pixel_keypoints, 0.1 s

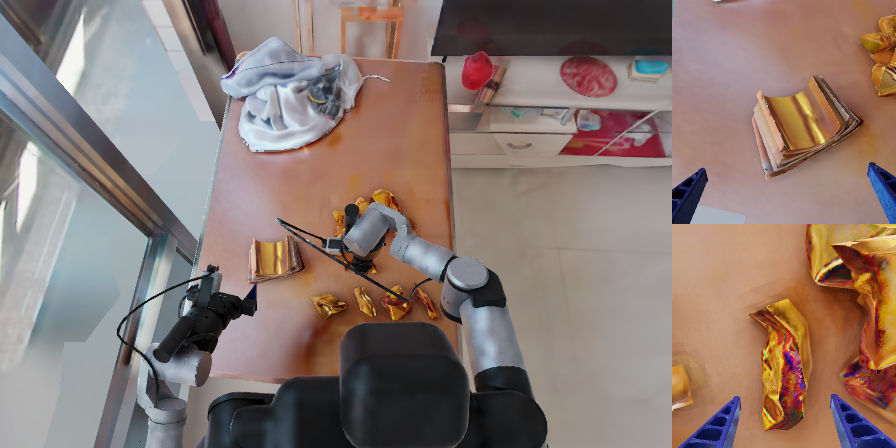R 79 110 1264, -7 36 93, 17 -92 37, 59. L -255 146 1075, 23 -50 84, 97 21 -14, 103. Camera 1258, -2 -39 -92

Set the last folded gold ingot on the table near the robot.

R531540512525575513527542510
